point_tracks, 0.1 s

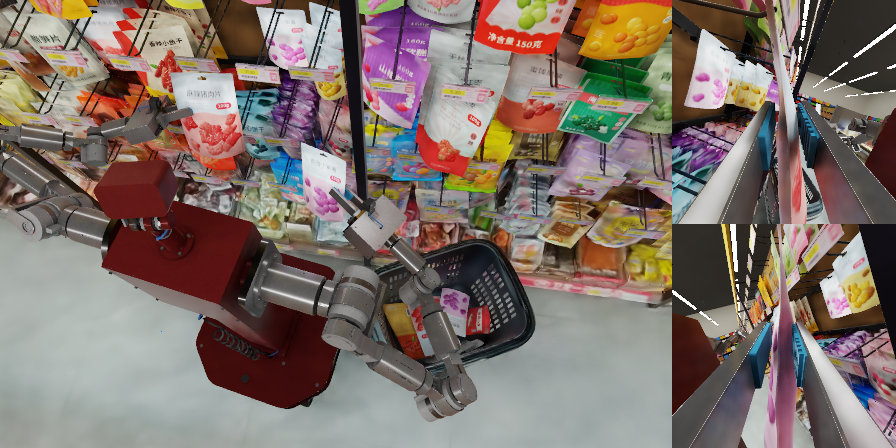R 6 -80 1128, -72 -69 7, 58 -55 60, 18. L -380 -297 1219, 94 -15 -30, -10 72 -68, 19. Base. Head 19 26. Camera 2044, -9 -39 -92
0: (374.9, 225.3, 1.121)
1: (333.8, 194.6, 1.117)
2: (343.0, 186.6, 1.140)
10: (150.3, 119.1, 1.255)
11: (186.3, 113.2, 1.205)
12: (191.1, 104.7, 1.232)
base: (0.000, 0.000, 0.000)
head: (0.331, 0.455)

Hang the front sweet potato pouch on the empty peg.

0: (376.0, 226.5, 1.119)
1: (336.6, 194.2, 1.120)
2: (342.2, 189.2, 1.134)
10: (151.5, 118.4, 1.253)
11: (188.3, 111.0, 1.208)
12: (191.5, 105.3, 1.226)
head: (0.330, 0.457)
